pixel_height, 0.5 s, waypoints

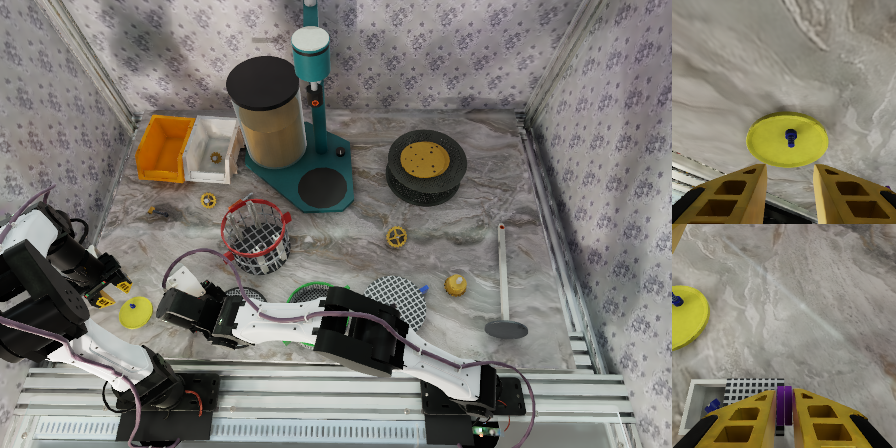R -327 833 279, -55 65 52, 69 0 73, 8. L -487 819 278, 18 97 -18, 70 0 71, 25. Camera 877, -1 88 48, 100 2 0

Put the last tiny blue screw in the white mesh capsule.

R193296044500500500492 L130304018499499499501
